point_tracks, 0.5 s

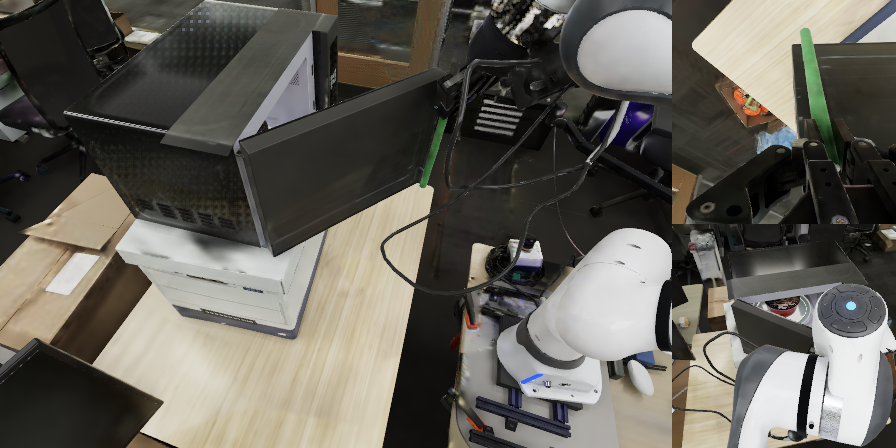R 185 -190 573, -22 30 93, -85 41 -33, 15. Camera 863, 0 -61 -79
0: (495.6, 52.7, 0.461)
1: (456.5, 105.2, 0.578)
2: (440.9, 111.5, 0.567)

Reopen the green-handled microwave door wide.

0: (557.6, 141.7, 0.351)
1: (507.3, 181.4, 0.468)
2: (492.7, 182.1, 0.467)
